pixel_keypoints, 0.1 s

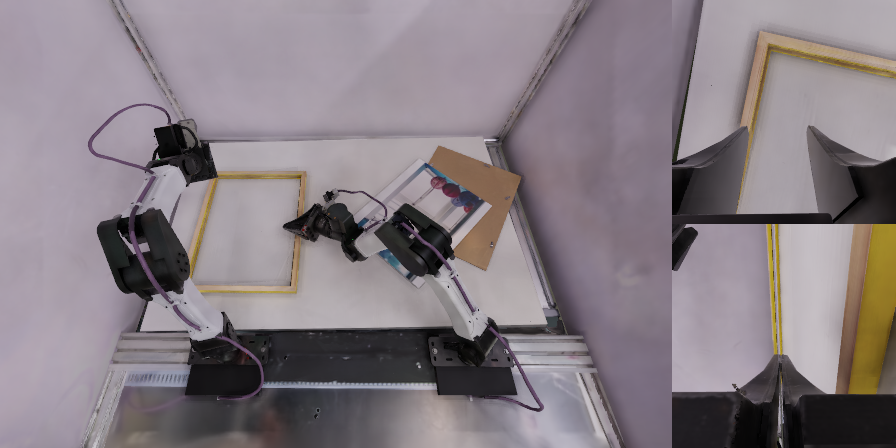R -144 5 931, -86 -28 42, 23 52 82, 2. L -390 -153 908, -14 -29 95, 98 -19 9, 49. Camera 856, -3 -51 -86

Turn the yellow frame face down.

R485519500451499501452502493 L357432500382420500355426499
